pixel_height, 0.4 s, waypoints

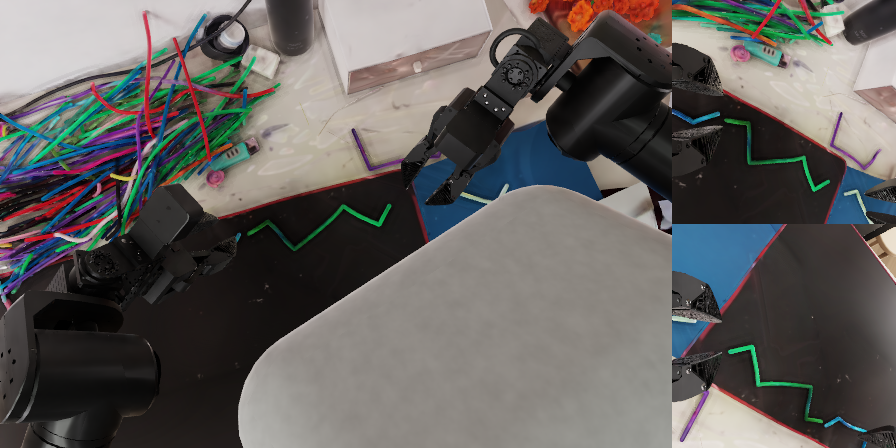R 118 789 174, -36 85 -39, -77 -4 63, 30. L -160 787 115, 39 84 38, 68 2 -73, 31. Camera 868, 0 99 16, 100 0 0

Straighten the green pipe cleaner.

R389203044501476494499 L250225044496511503499
